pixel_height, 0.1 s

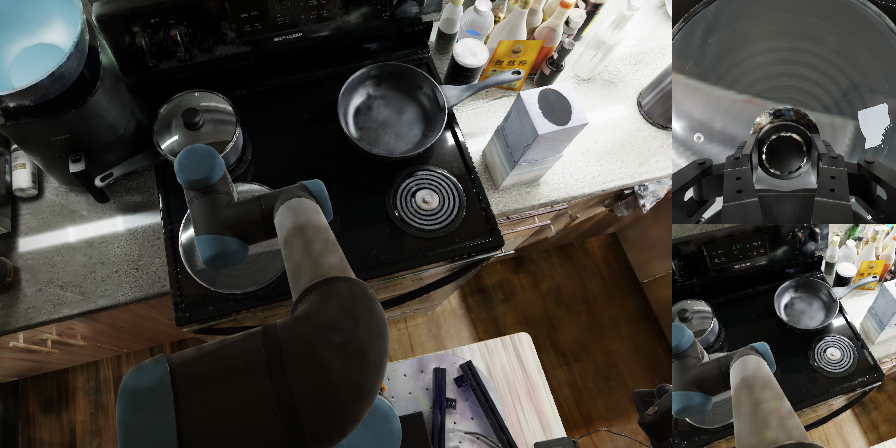R -220 965 348, 0 100 0, -88 0 -47, 37. Camera 1038, 0 94 35, 100 0 0

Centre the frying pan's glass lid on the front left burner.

R234227073501500500463
